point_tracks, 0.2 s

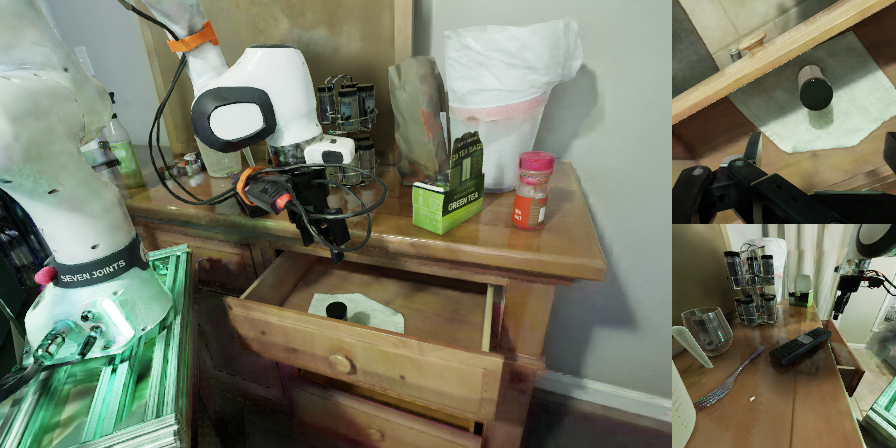R -22 53 664, 19 86 48, -60 -28 75, 87. Camera 345, -9 -88 -46
0: (308.9, 193.8, 0.607)
1: (341.9, 263.5, 0.624)
2: (307.6, 243.4, 0.704)

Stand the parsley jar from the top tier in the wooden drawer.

0: (307.5, 194.5, 0.609)
1: (339.9, 264.2, 0.627)
2: (306.1, 243.6, 0.707)
